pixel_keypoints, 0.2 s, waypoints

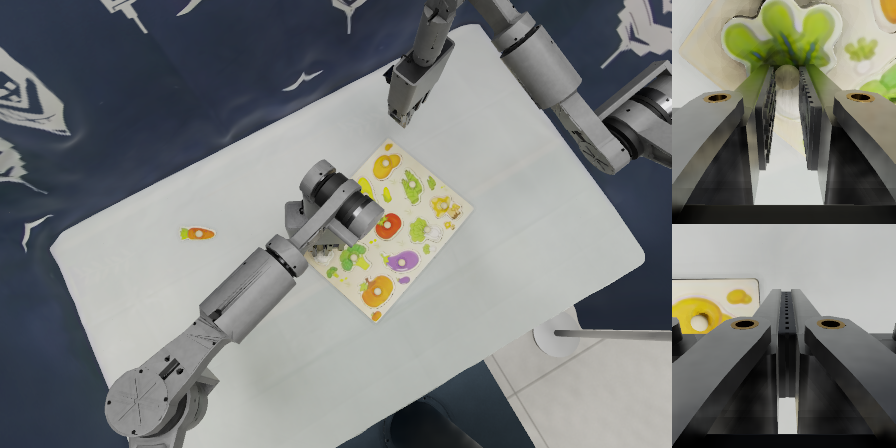R 127 -198 834, -1 23 97, 67 -72 18, 0. L -30 46 820, -3 30 95, 100 -4 4, 12. Camera 838, 0 -23 -97

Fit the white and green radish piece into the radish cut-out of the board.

R577295500562350500569339500 L484509505491537504477537504
